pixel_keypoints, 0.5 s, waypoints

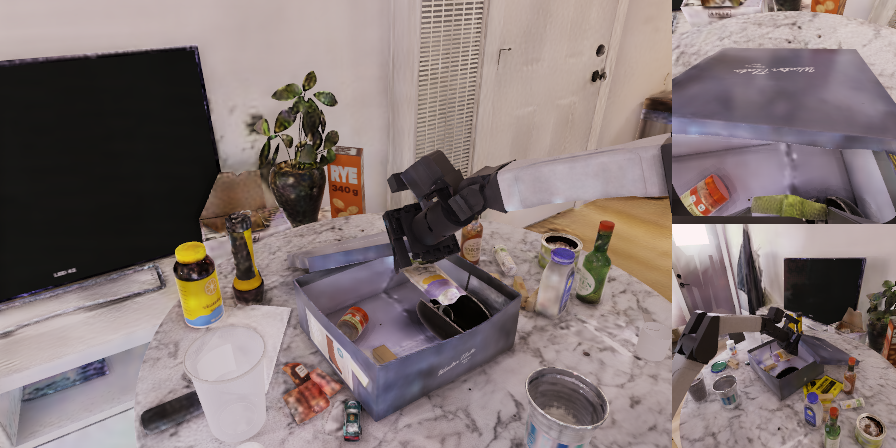R 144 77 839, -26 31 91, 92 -21 33, 63. Camera 586, -4 -89 -45

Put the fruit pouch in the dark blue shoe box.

R582594545543609549563601533
